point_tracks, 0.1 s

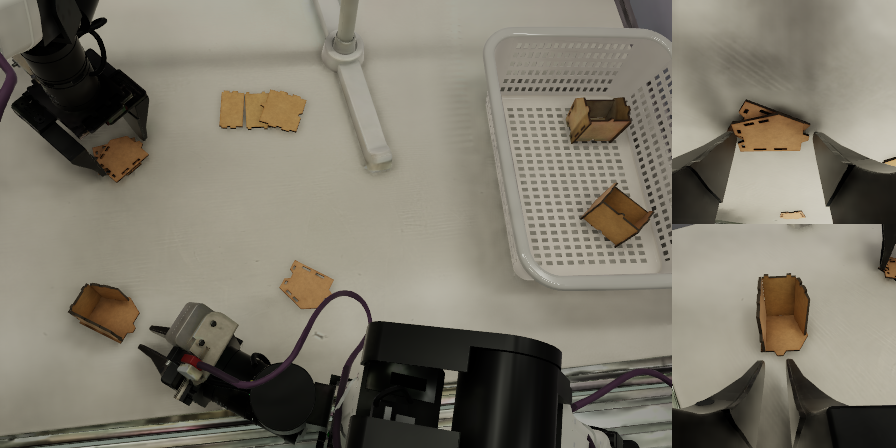R -202 129 660, -90 -41 16, 44 -82 37, 19. L -283 -99 770, -9 36 93, 64 -69 33, 64. Camera 719, 9 -37 -93
0: (247.8, 390.2, 0.642)
1: (142.6, 356.7, 0.653)
2: (162.3, 325.0, 0.668)
10: (88.6, 94.4, 0.659)
11: (140.2, 126.0, 0.784)
12: (90.5, 168.4, 0.756)

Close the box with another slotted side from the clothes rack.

0: (247.8, 390.2, 0.642)
1: (142.4, 357.0, 0.653)
2: (162.5, 324.7, 0.668)
10: (90.0, 97.2, 0.660)
11: (141.5, 129.2, 0.785)
12: (91.5, 171.5, 0.757)
